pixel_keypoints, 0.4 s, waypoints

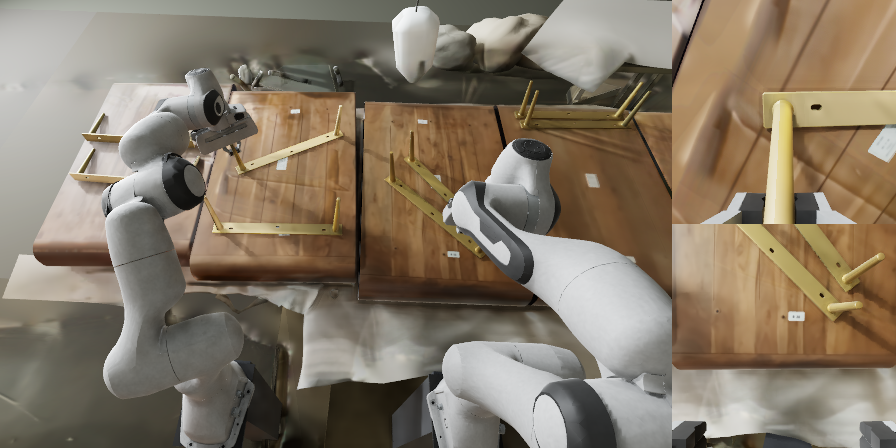R 348 14 949, -2 54 84, 100 6 -1, 78. L -344 -247 1330, 19 67 72, 89 -42 15, 14. Camera 1112, 0 -54 -84

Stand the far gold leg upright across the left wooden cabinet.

L386345500407386501393394499
